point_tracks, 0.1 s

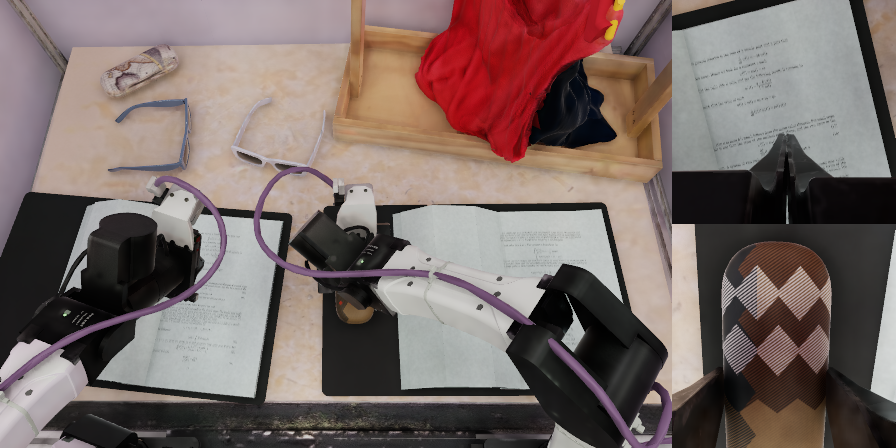R 29 77 848, 0 -15 99, 100 -5 -1, 61. L -204 55 774, 28 -36 89, 94 30 -17, 0. Camera 841, -3 -41 -91
0: (356.4, 291.8, 0.729)
1: (328.8, 272.7, 0.848)
2: (379.0, 270.4, 0.847)
10: (149.4, 301.3, 0.667)
11: (203.7, 263.1, 0.772)
12: (191.6, 258.9, 0.776)

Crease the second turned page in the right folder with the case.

0: (354.6, 292.2, 0.734)
1: (341.4, 268.9, 0.852)
2: (366.3, 268.4, 0.851)
10: (149.2, 299.3, 0.665)
11: (203.0, 260.6, 0.770)
12: (190.8, 256.4, 0.773)
